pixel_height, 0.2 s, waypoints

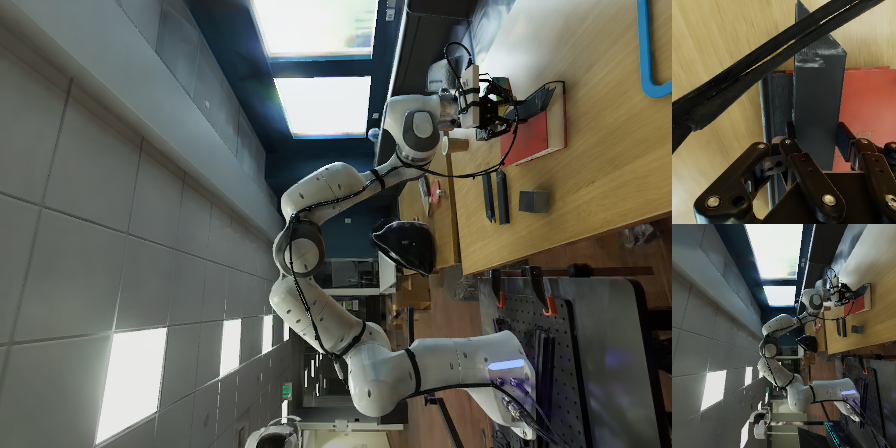R 731 438 -501, 2 100 0, 29 -1 96, 42. Camera 516, 96 -4 -28, 4 100 0

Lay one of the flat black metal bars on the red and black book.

R525107072498499503460
